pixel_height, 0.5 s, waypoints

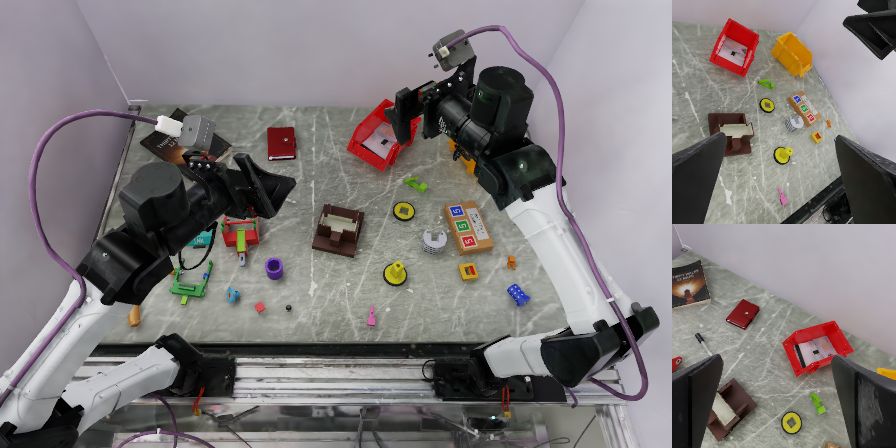R 147 534 575, -50 15 85, 85 -12 52, 91. L -90 568 427, 58 11 81, 74 -50 -45, 91. Camera 953, 3 85 52, 100 -3 0

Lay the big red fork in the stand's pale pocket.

L245206234445474547500
